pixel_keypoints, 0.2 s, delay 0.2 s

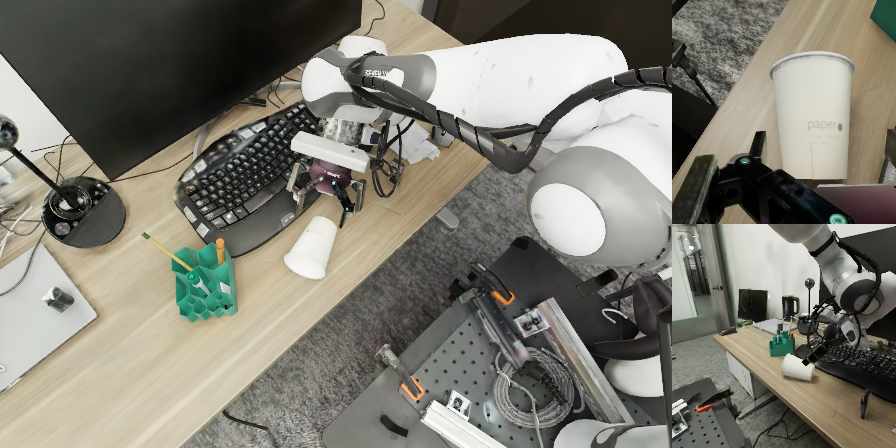R -34 -7 863, -24 90 38, -94 -31 15, 88. Camera 857, 1 -45 -89

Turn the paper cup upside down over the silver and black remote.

R496419514507514514458488514
